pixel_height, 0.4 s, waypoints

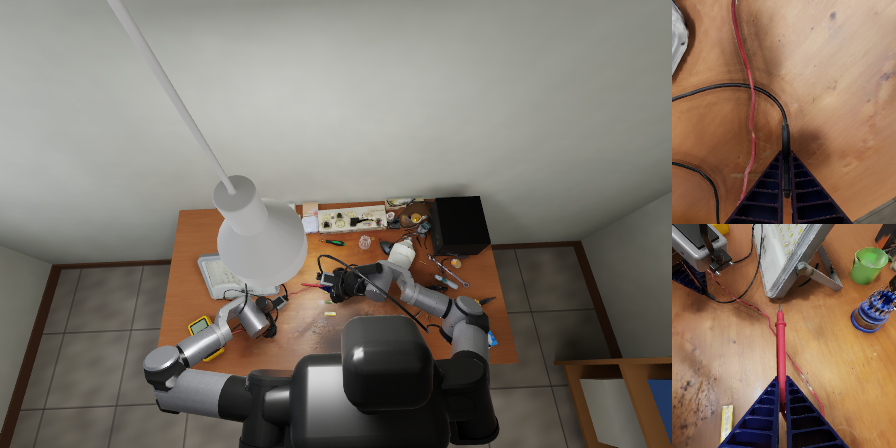R -75 1228 280, -74 67 8, 11 0 99, 8. L -282 1308 147, 3 100 3, 72 0 -70, 9. Camera 1336, -2 92 40, 100 2 0

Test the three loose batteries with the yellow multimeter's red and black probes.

R322286108500500500492 L273325034501458499491
